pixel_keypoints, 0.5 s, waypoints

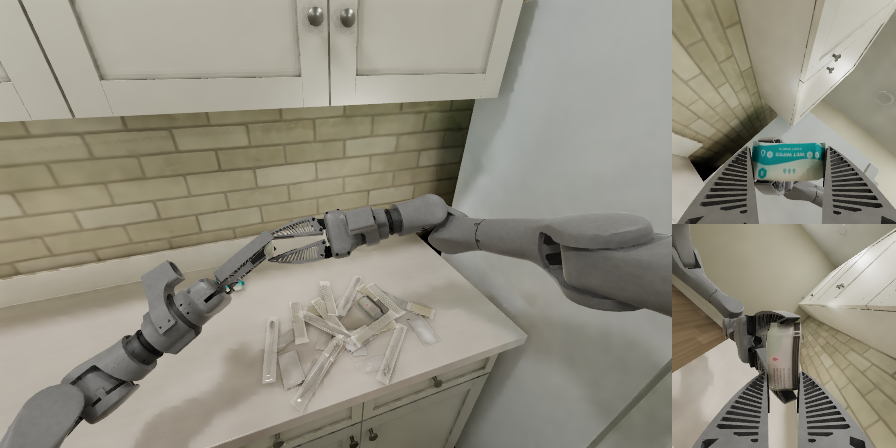R -127 49 558, -97 22 -11, -24 -94 23, 39. L -135 40 531, 71 -63 31, 17 -27 -95, 94. Base. Camera 651, -1 -86 -50

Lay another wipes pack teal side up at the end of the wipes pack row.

R495517500442563496435509502 L380595497429522504434538493 B500500500
